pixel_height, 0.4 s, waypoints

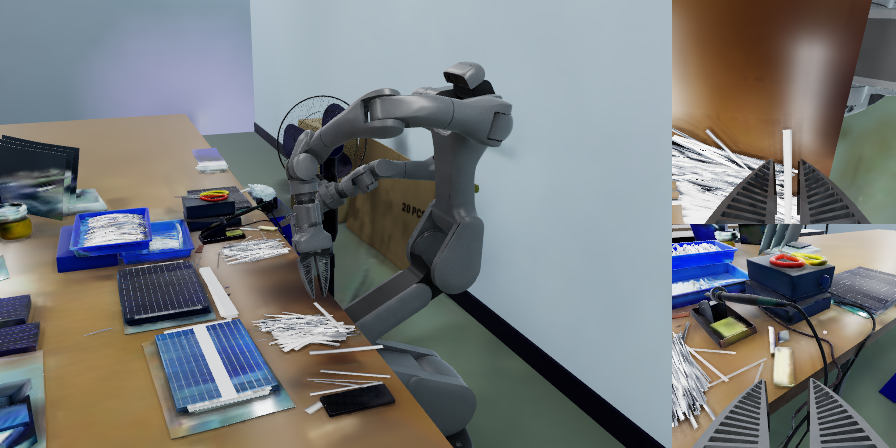R -178 779 2166, -81 54 25, 29 -1 96, 41. L -49 763 1558, 13 95 -28, 91 0 42, 22. Base. Camera 820, 0 34 94, 100 0 0

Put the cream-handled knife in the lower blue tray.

R286221039500500500501 L319293055500500500501 B500500500
